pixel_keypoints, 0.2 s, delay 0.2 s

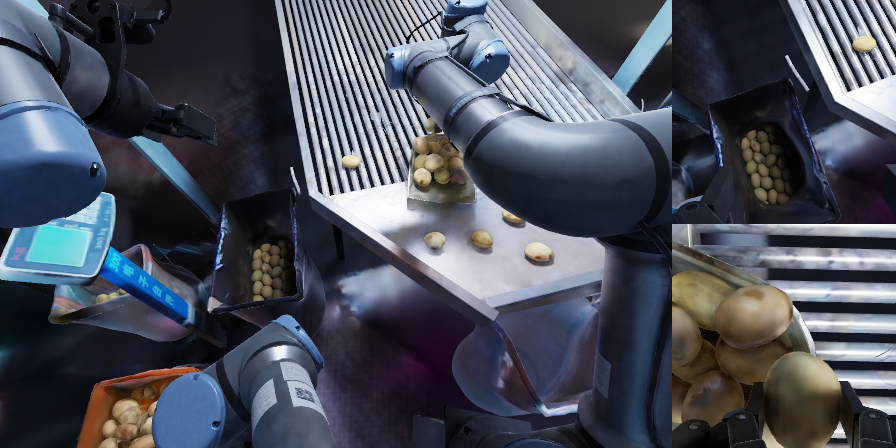R 281 -284 878, 7 48 87, -22 -85 49, 46. L -229 -132 480, 16 3 99, 98 10 -16, 87. Camera 755, -7 -49 -87

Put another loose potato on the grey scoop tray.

R607301513599360523596351500 L289325500386375499321369501
